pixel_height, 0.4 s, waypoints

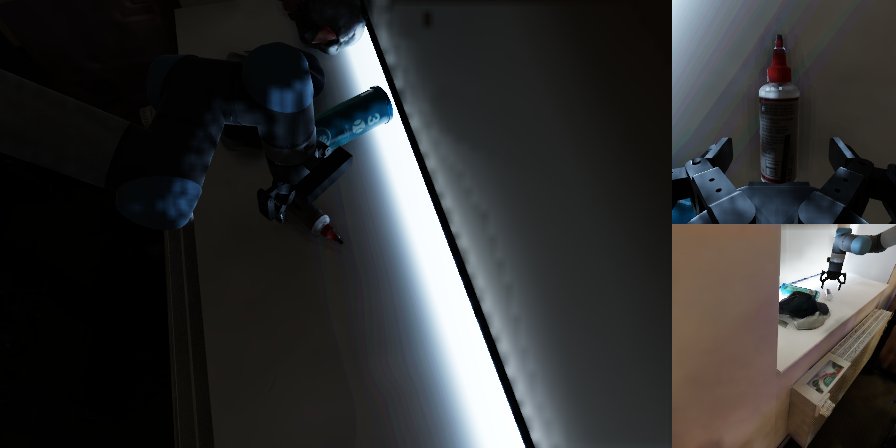R -62 645 373, 1 100 0, -68 1 -74, 84. Camera 702, 0 89 45, 100 0 0

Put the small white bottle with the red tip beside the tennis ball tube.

R292181120500500499501
